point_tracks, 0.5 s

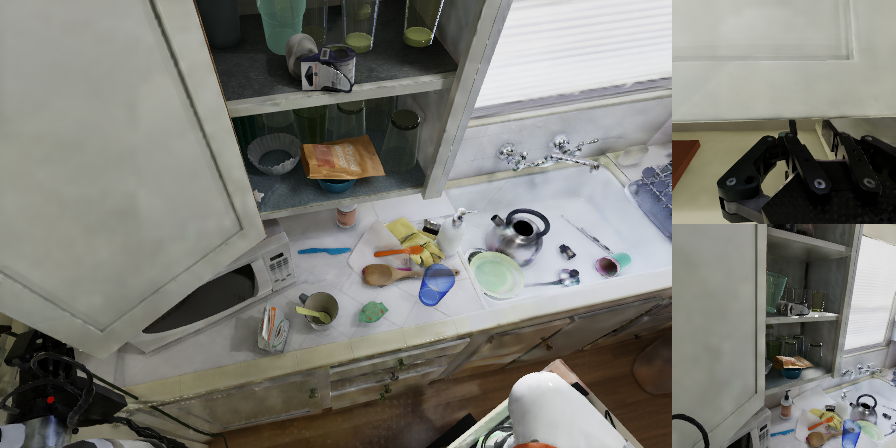R -499 174 635, -33 -75 57, 2 60 80, 37. Camera 1046, 0 -57 -82
0: (41.2, 393.5, 0.567)
1: (39.5, 317.2, 0.613)
2: (60.4, 329.5, 0.658)

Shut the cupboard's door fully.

0: (52.6, 398.1, 0.564)
1: (51.9, 320.7, 0.611)
2: (71.9, 332.7, 0.655)
